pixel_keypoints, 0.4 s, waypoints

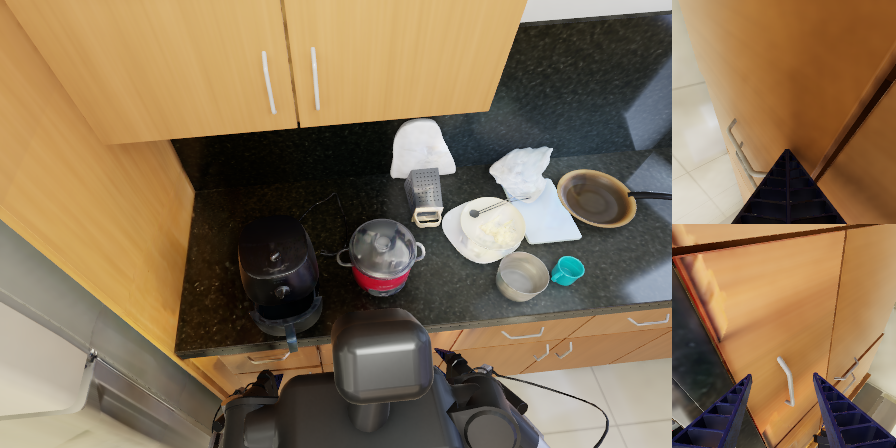R 313 418 1267, -28 -25 93, 1 97 26, 60. L -200 550 1482, 29 -12 95, -23 -97 -5, 0. Camera 1192, -3 -57 -82

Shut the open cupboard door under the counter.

R622735500601682499599719501 L430748502445717502446728503
